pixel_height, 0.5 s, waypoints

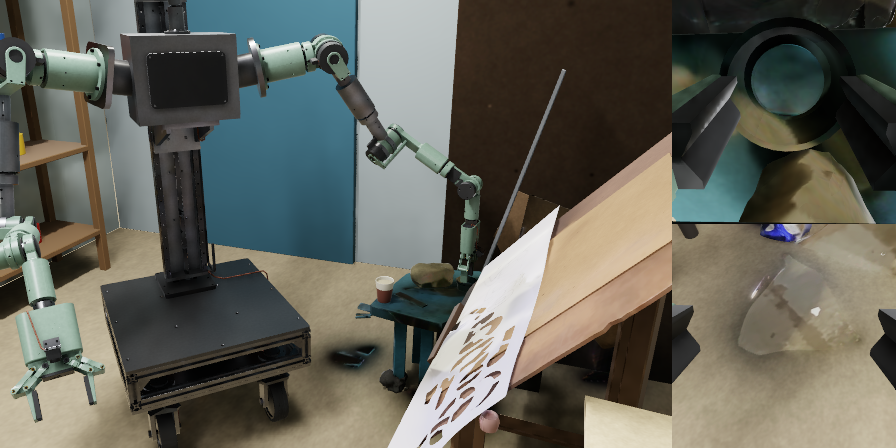R -470 662 856, 37 67 -64, -88 3 -48, 75. L 454 872 1866, 1 100 0, -49 0 -87, 48. Base. Camera 920, 0 34 94, 100 0 0

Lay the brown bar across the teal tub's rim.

R066413258500500500500 L463272078500501501500 B500500500
